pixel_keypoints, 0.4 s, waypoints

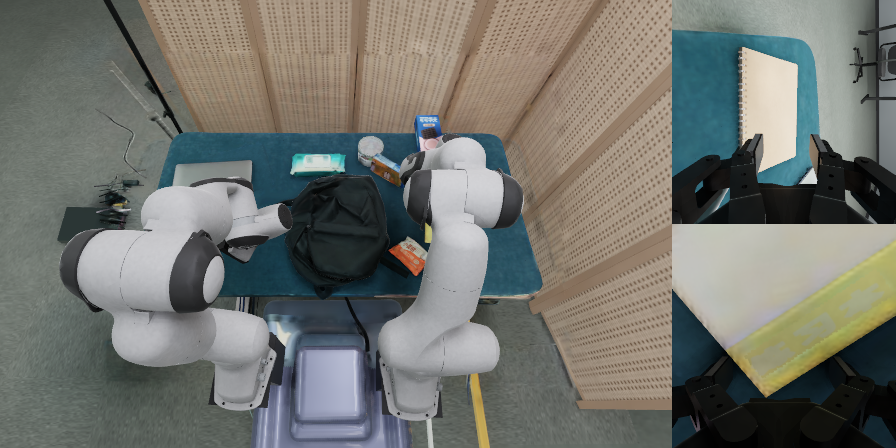R 354 -93 1318, 2 48 88, -67 66 -34, 85. L -393 63 1102, -79 25 55, -60 -51 -62, 42. Camera 1134, -1 -46 -89

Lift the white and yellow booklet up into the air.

R604444496604457498588486494 L401516500370524503384535497
